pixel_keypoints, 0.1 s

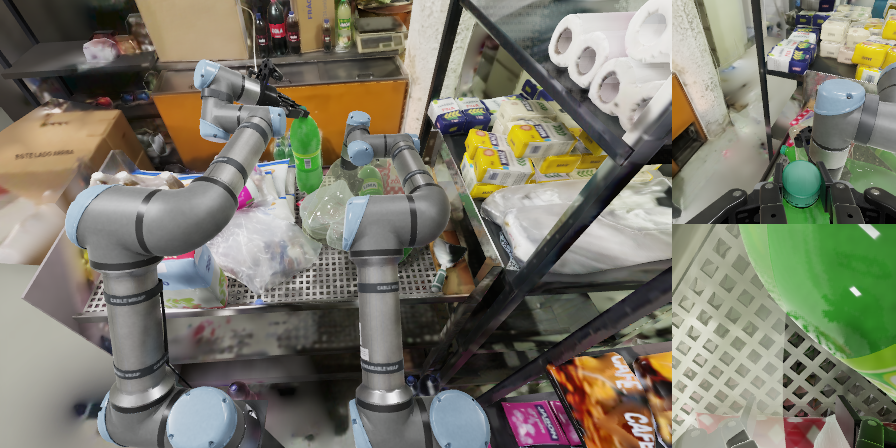R 33 -130 1280, -14 68 72, 68 59 -43, 70. L -104 -357 1030, 75 7 66, 45 67 -59, 31. Camera 940, -2 -65 -76

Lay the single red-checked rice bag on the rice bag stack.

R513414500500441502517461498 L434307522469329525466325507
